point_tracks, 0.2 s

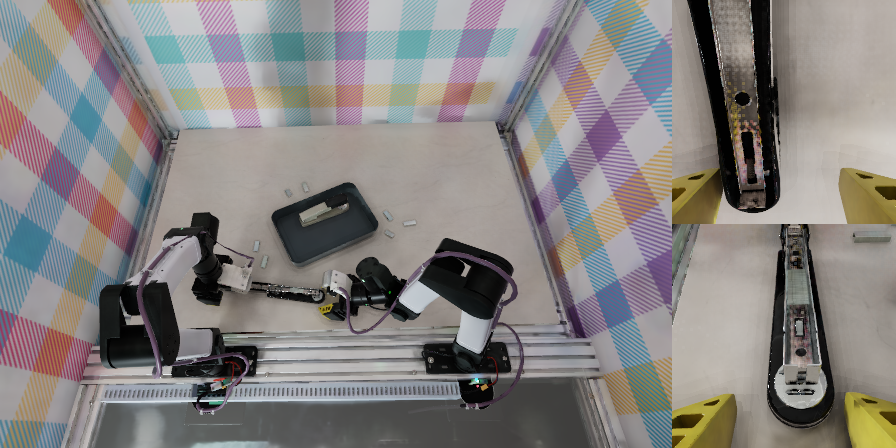R -30 193 970, -87 18 47, 11 -85 52, 54. L -302 165 973, 1 54 84, -13 84 -53, 60. Camera 951, -1 -50 -87
0: (366.0, 293.7, 0.914)
1: (322.8, 311.7, 0.951)
2: (326.2, 284.7, 0.989)
10: (206.8, 266.6, 0.872)
11: (216.1, 301.2, 0.951)
12: (225.0, 273.1, 0.994)

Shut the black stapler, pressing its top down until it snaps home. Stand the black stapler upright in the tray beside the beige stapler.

0: (359.6, 292.6, 0.923)
1: (315.9, 309.5, 0.956)
2: (319.6, 282.3, 0.994)
10: (208.7, 264.9, 0.885)
11: (218.3, 297.7, 0.968)
12: (226.4, 269.6, 1.008)
